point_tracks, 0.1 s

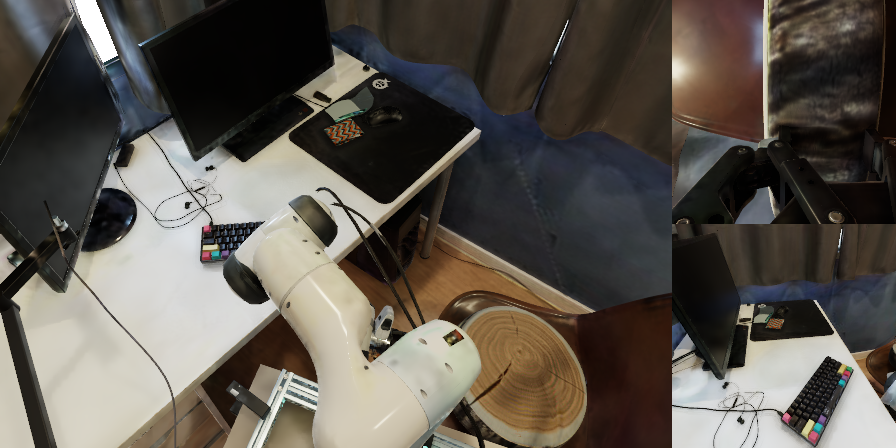R 290 345 1239, 97 25 1, -15 55 82, 49. Camera 1044, -1 -59 -81
0: (404.0, 347.0, 1.238)
1: (454.1, 354.2, 1.210)
2: (444.7, 362.9, 1.268)

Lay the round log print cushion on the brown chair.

0: (402.3, 353.8, 1.270)
1: (448.8, 362.0, 1.256)
2: (444.8, 366.1, 1.284)
